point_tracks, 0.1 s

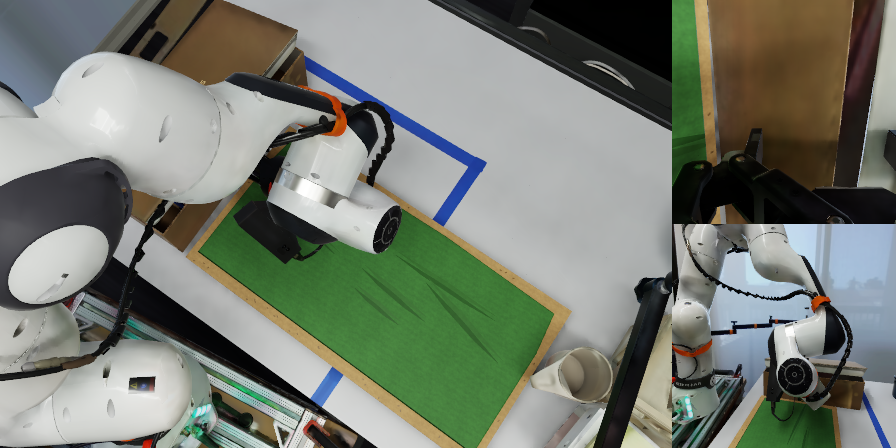R -170 -112 1015, -70 -34 63, -44 -48 -76, 89. Camera 1051, -5 -28 -96
0: (280.3, 178.5, 0.940)
1: (251.9, 175.0, 1.056)
2: (214.9, 138.2, 0.974)

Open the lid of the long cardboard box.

0: (269.9, 169.7, 0.892)
1: (241.4, 167.2, 1.008)
2: (202.1, 127.0, 0.927)
